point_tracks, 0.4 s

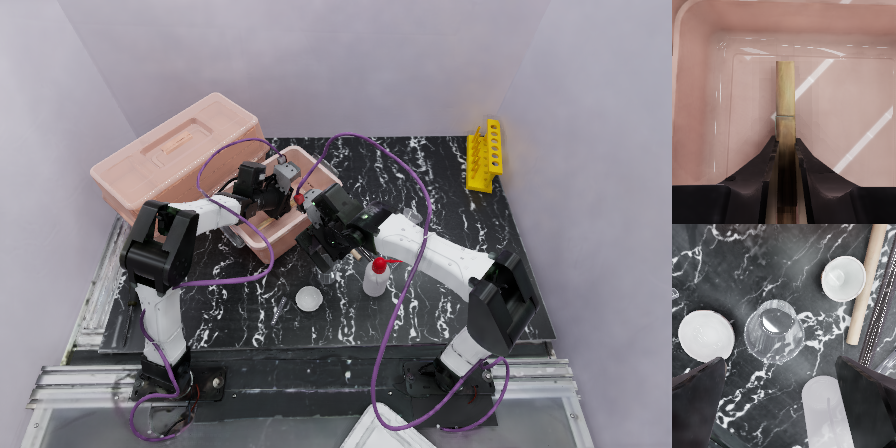R -15 65 868, -40 15 91, 69 -60 40, 83. L -141 -53 1060, 53 -14 83, 72 59 -36, 12. Camera 897, 2 -54 -84
0: (351.7, 246.6, 0.759)
1: (314.4, 265.4, 0.847)
2: (344.5, 238.1, 0.889)
10: (257.9, 210.4, 0.960)
11: (291.1, 209.1, 1.054)
12: (283.7, 202.7, 1.066)

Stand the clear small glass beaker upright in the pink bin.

0: (347.7, 250.2, 0.774)
1: (311.3, 269.1, 0.861)
2: (340.2, 241.4, 0.903)
10: (258.5, 210.8, 0.961)
11: (291.7, 208.2, 1.053)
12: (287.3, 204.1, 1.061)
